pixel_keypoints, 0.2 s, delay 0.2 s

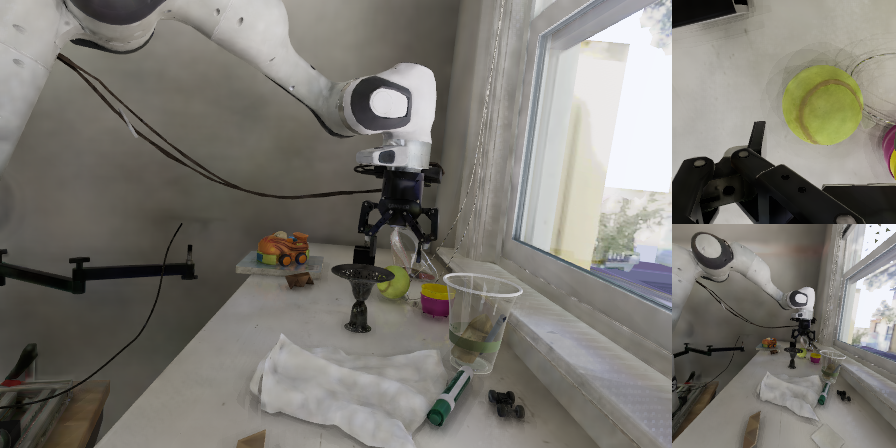R 111 65 784, -8 99 13, 94 12 -32, 84. Camera 240, 8 -99 -14

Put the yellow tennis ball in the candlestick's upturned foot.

R563491512530577513586591511
